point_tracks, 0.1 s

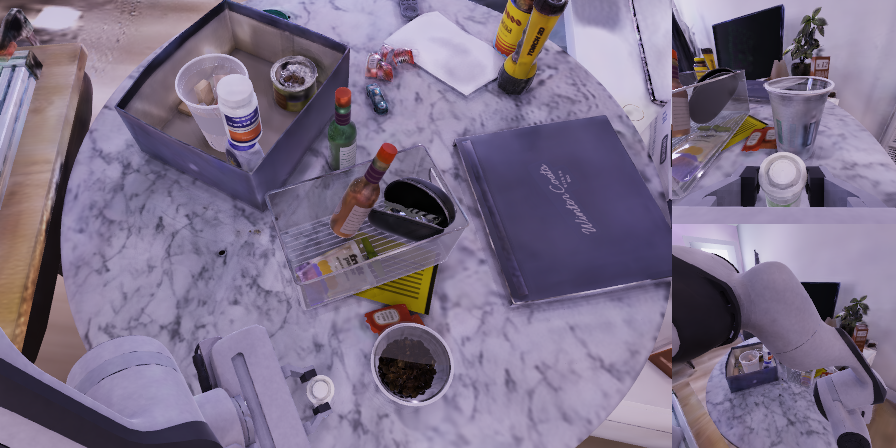R -27 209 551, 82 -13 56, 41 82 -40, 33. Camera 670, 0 -45 -89
0: (221.0, 431.2, 0.483)
1: (305.9, 372.4, 0.562)
2: (322.7, 414.0, 0.540)

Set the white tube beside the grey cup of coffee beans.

0: (221.3, 431.2, 0.484)
1: (306.4, 373.3, 0.561)
2: (322.5, 412.9, 0.541)
